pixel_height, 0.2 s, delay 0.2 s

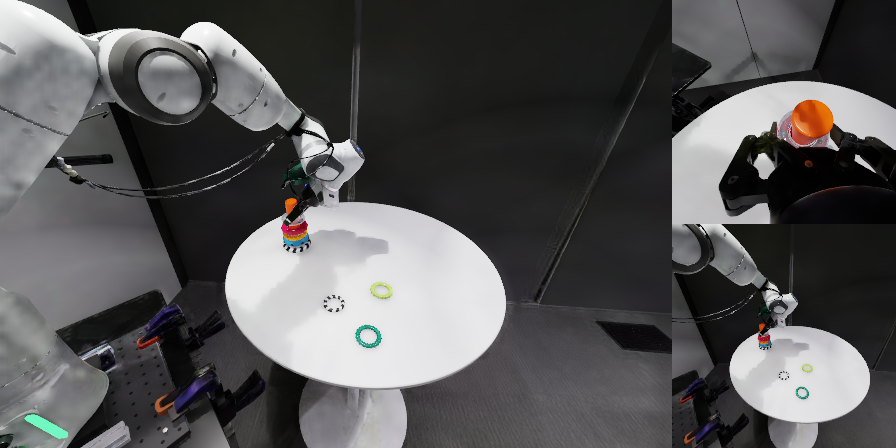R -159 420 785, -64 74 20, 30 1 95, 86. Camera 544, 0 49 87, 100 0 0

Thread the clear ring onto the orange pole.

R292220116500499500460
